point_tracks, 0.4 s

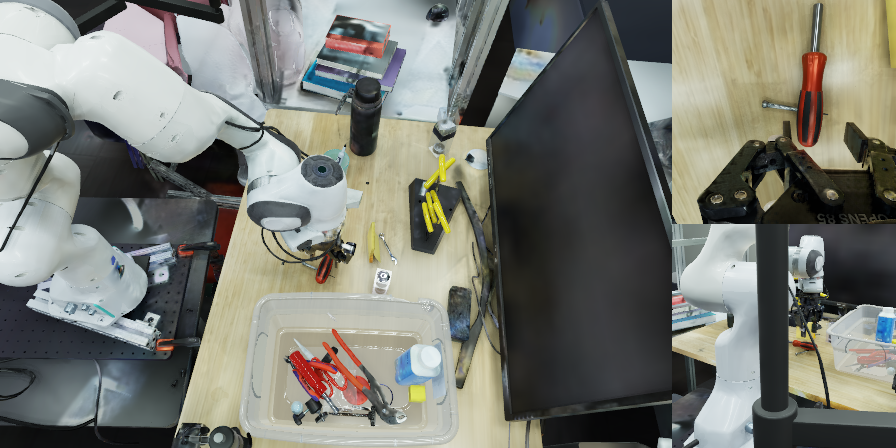R -26 85 995, -1 50 87, 96 25 -13, 56. Camera 977, 0 -50 -86
0: (324.3, 235.9, 0.891)
1: (309.4, 255.8, 1.000)
2: (340.4, 264.4, 0.990)

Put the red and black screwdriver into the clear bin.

0: (324.7, 235.2, 0.899)
1: (310.9, 255.4, 1.008)
2: (341.4, 263.9, 0.997)
